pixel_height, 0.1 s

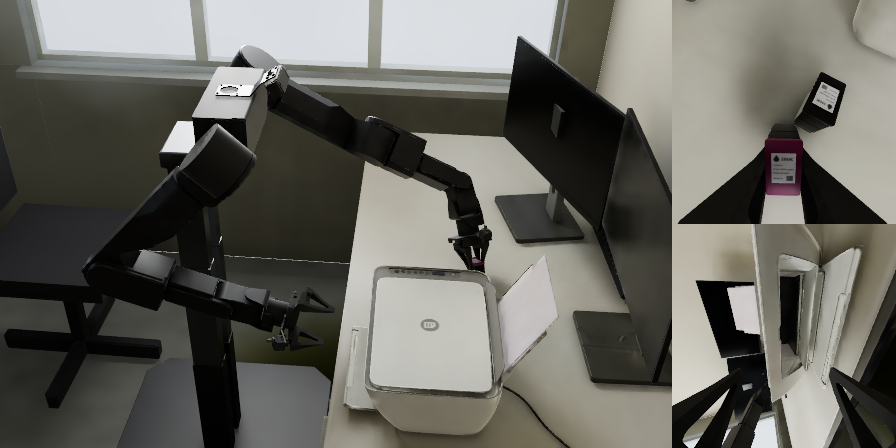R -27 1181 1321, 96 24 -11, -24 97 3, 98. L 374 1279 1667, 20 85 -49, -93 1 -36, 29. Base. Camera 1310, 0 56 83, 100 0 0

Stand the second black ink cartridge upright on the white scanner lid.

R324326129500500500501 L474266034505499504494 B500500500
